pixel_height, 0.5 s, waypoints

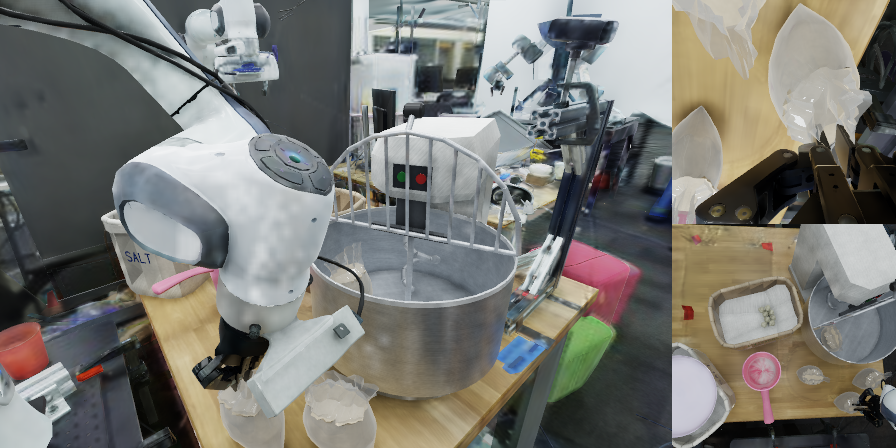R -148 370 332, -32 92 23, -64 -4 -76, 14. Camera 508, -2 40 92, 100 4 0

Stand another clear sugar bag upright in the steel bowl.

R213237348505566499486
